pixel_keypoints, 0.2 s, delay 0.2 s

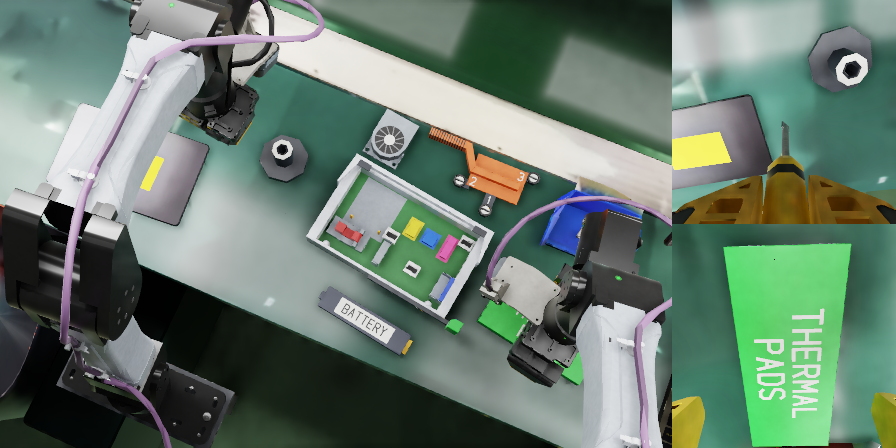R 258 128 1004, -3 23 97, 55 -81 21, 82. L -137 -121 975, 0 24 97, 85 50 -13, 19. Camera 1064, 0 -24 -97

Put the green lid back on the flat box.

R741635498690708498733602499 L370288500394356501377341499
